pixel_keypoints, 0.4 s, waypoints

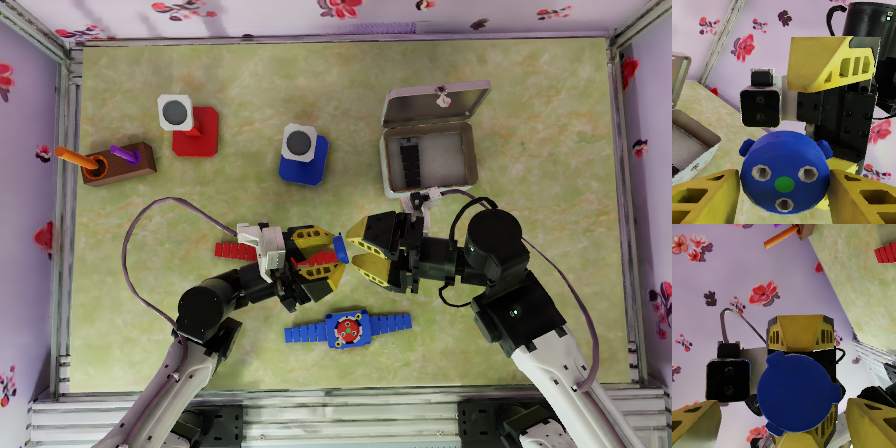R 28 35 594, -96 -11 25, 15 56 81, 62. L -2 41 606, 93 -35 -7, 25 77 -59, 42. Camera 862, 0 -9 -100

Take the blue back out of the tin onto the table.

R621561506531514504536562509 L422586500503562507495523493
